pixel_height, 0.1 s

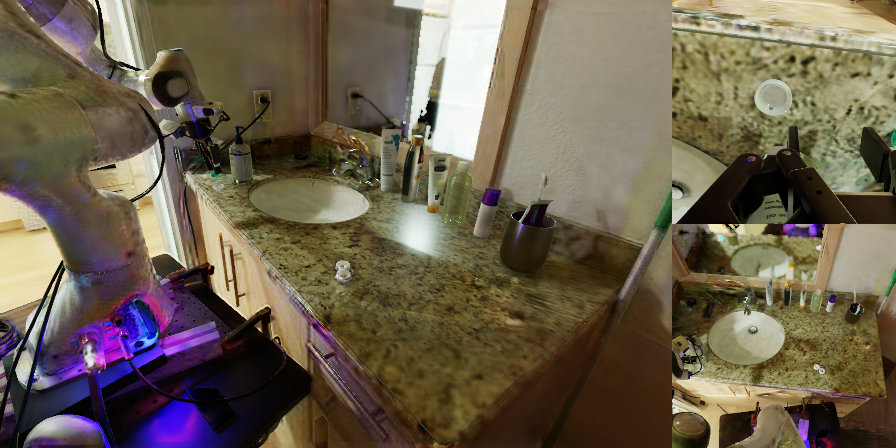R -387 332 1048, 16 98 13, -66 1 75, 50. Camera 384, 1 45 89, 100 -2 0

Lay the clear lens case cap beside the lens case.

R215174045497490504501
